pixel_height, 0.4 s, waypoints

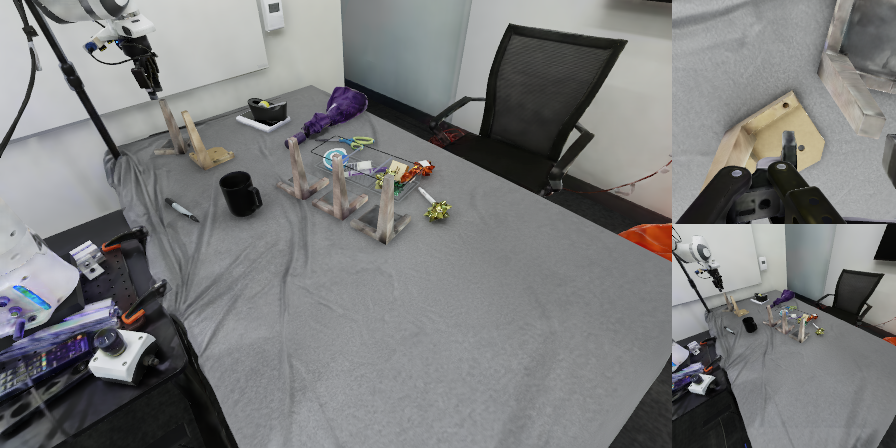R -578 380 1049, -1 100 5, -12 -5 99, 55. Camera 611, -4 68 74, 100 6 0

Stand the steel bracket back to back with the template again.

R163107173498521499501
